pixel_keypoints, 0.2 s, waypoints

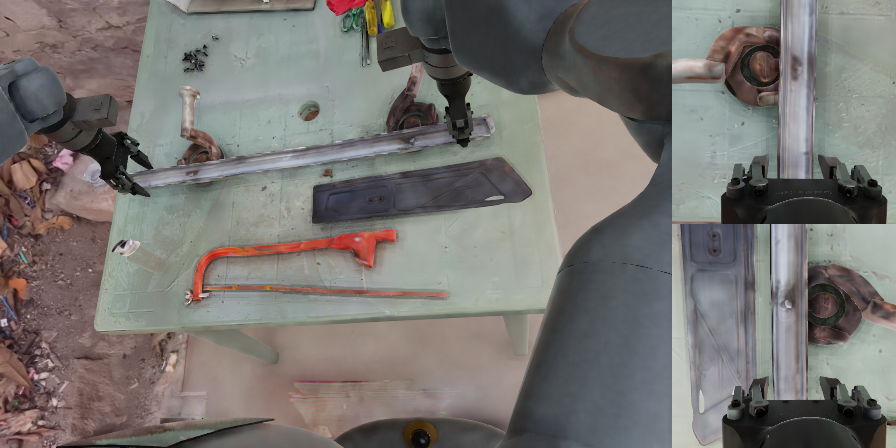R 206 -155 926, 29 36 89, -1 -92 38, 56. L -359 -82 1085, 29 37 88, 1 92 -38, 55. Camera 859, -29 -37 -88

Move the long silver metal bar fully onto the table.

R618295500628391498623326502 L272391500310466498316407501
